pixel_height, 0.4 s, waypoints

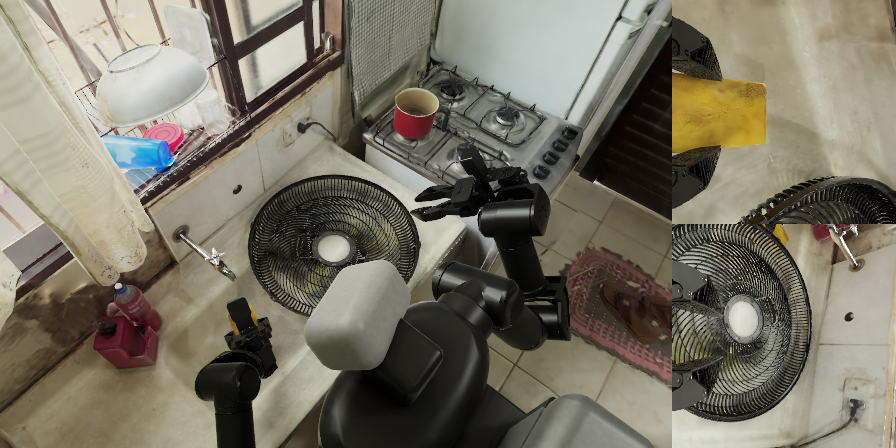R 206 920 705, -76 60 27, 35 2 94, 40. L -245 1169 479, -30 75 59, 89 0 45, 63. Camera 1265, 0 82 58, 100 0 0

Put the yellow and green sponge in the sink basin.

R416206345500500500499 L259317082500508499489
